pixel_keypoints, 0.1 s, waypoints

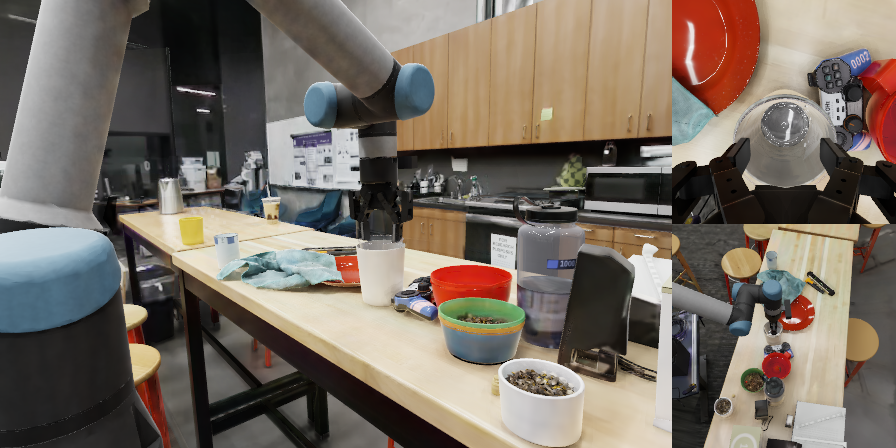R 90 23 822, 5 99 15, 79 6 -61, 63. Camera 291, -5 -99 -15

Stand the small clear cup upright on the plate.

R541409495525497498563501493
